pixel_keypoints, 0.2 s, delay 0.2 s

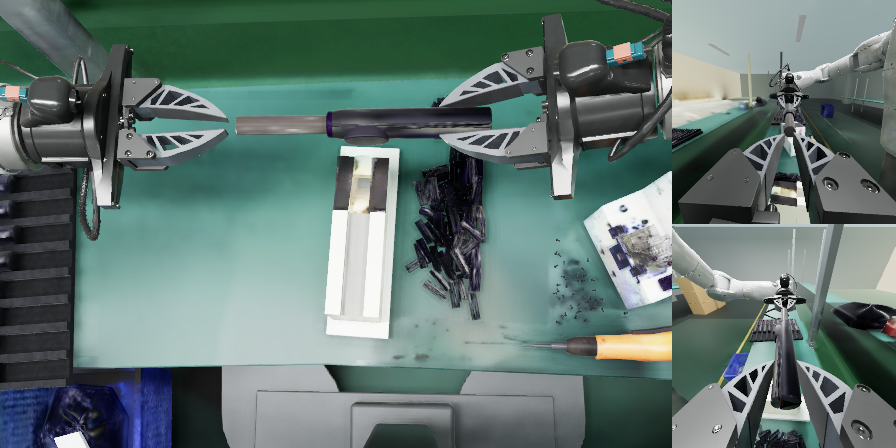R 103 -86 573, -90 8 43, 2 -98 22, 26. L -108 -86 592, 100 -1 -9, -1 98 -22, 20. Camera 865, -10 -21 -97

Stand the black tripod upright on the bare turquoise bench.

R769318500620366505620333496 L310355485443381487444323485
